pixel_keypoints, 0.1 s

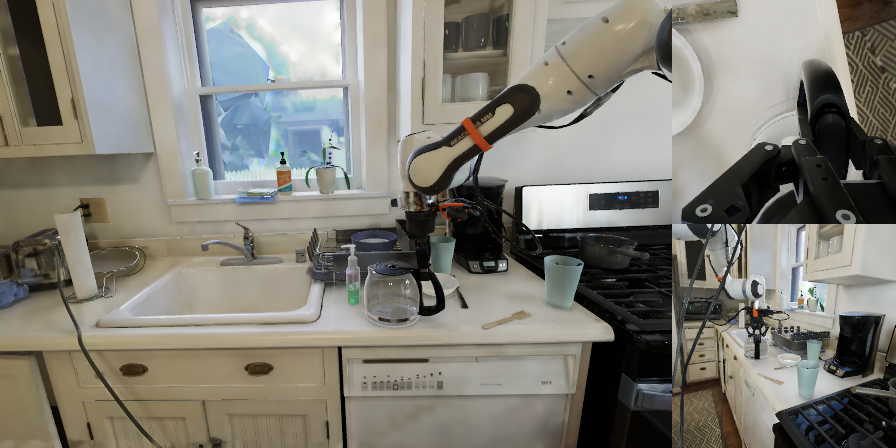R 227 127 832, 13 97 20, -30 24 -93, 30. Camera 453, -4 -97 -23

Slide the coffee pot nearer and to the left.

R588508489592575473592579506
